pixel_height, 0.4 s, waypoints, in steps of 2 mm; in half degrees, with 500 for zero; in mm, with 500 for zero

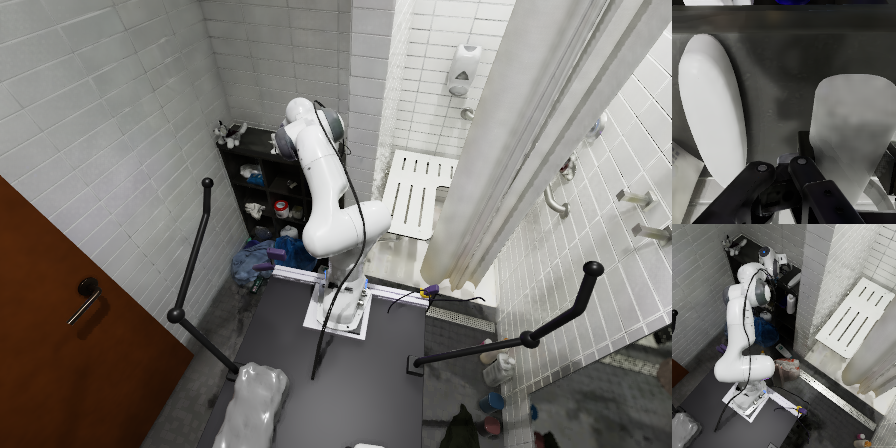R -123 899 1348, 13 88 45, -95 -2 31, 43. Camera 1424, 0 75 66, 100 0 0

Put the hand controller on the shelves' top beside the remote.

R315151239499500500460
